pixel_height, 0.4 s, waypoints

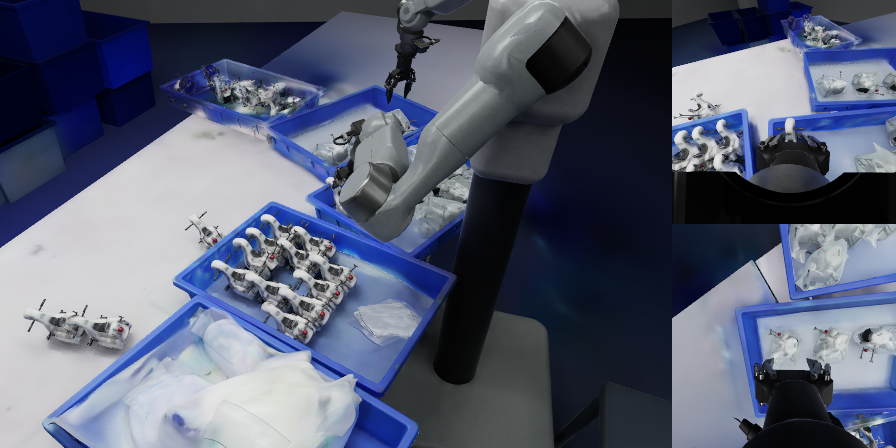R 226 780 1710, -9 99 11, -80 0 -60, 78. L 13 799 1188, -38 80 47, 77 0 63, 24. Camera 923, 1 62 79, 100 -1 0

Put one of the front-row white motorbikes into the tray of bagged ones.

R397099143500500500501 L338192100500500499476
